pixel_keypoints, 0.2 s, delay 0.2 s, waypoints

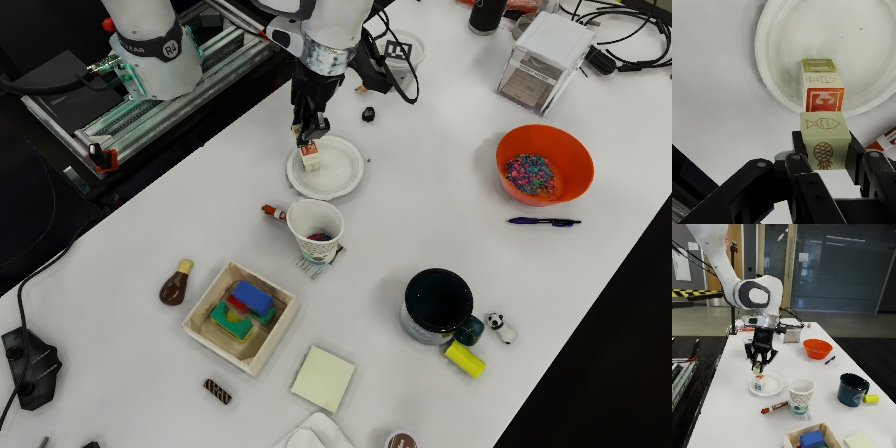R -64 -165 835, -26 52 81, 31 84 -44, 30. Camera 764, -1 -47 -88

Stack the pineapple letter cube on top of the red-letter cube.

R487291501469361492473373507
